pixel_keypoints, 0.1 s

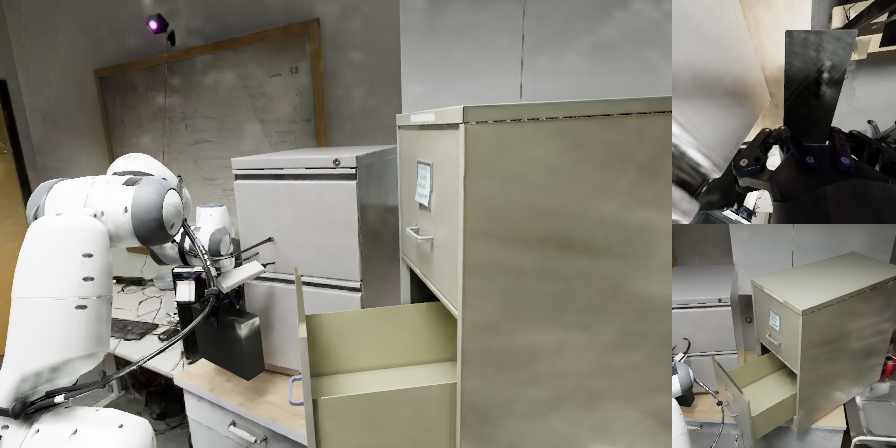R -318 274 1199, 0 94 35, -63 28 -73, 56. Camera 750, -6 -97 -23

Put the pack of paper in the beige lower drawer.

R381560478391612471381621495
